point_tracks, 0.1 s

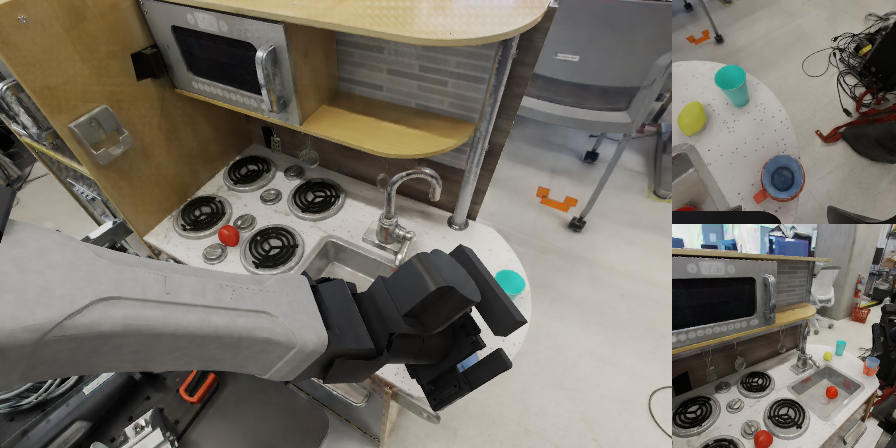R 142 176 479, 72 25 65, 33 70 -63, 74. Camera 603, -7 -65 -76
0: (386.5, 356.6, 0.401)
1: (425.8, 326.3, 0.508)
2: (463.0, 392.5, 0.449)

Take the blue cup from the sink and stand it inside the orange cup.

0: (367.3, 358.4, 0.385)
1: (411.5, 327.1, 0.494)
2: (448.1, 395.9, 0.434)
